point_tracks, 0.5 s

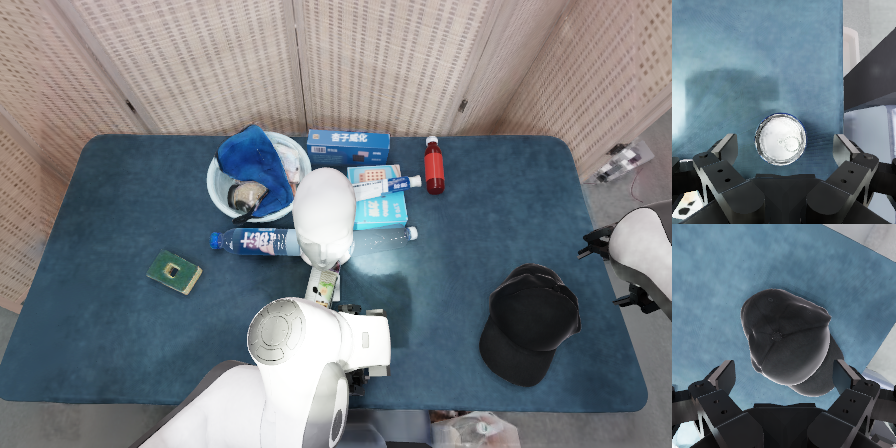R 472 95 638, -1 40 92, 44 83 -36, 85. L 49 234 665, 34 37 86, 1 92 -40, 85. Camera 865, 1 -40 -92
0: (657.1, 255.6, 0.528)
1: (581.2, 252.1, 0.657)
2: (622.4, 303.9, 0.619)
10: (341.2, 345.5, 0.561)
11: (363.9, 381.3, 0.644)
12: (361.5, 321.3, 0.686)

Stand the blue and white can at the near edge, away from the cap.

0: (657.1, 255.7, 0.528)
1: (581.2, 252.2, 0.657)
2: (622.3, 303.9, 0.619)
10: (343.3, 346.1, 0.624)
11: (363.2, 379.0, 0.707)
12: (361.0, 324.2, 0.749)
